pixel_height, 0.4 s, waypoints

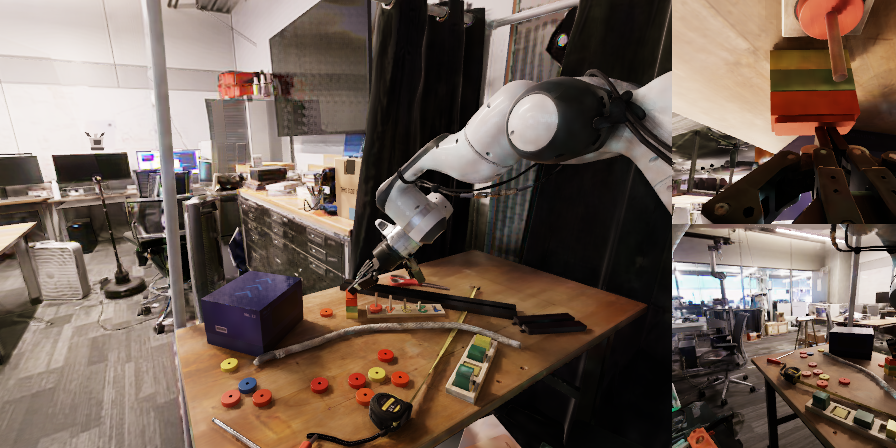R 36 410 856, -69 72 0, -3 -3 -100, 0. Camera 487, -1 25 97, 100 3 0

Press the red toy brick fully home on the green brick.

R351291069503501500500
